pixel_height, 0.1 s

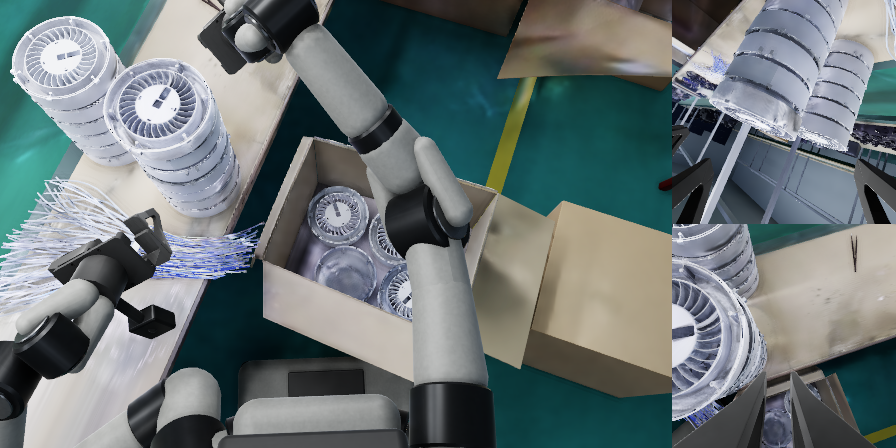R -164 695 514, -47 79 39, 63 0 77, 15. L -275 712 233, -2 62 79, -86 39 -32, 89. Camera 1075, 0 95 32, 100 0 0

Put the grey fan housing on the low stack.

done
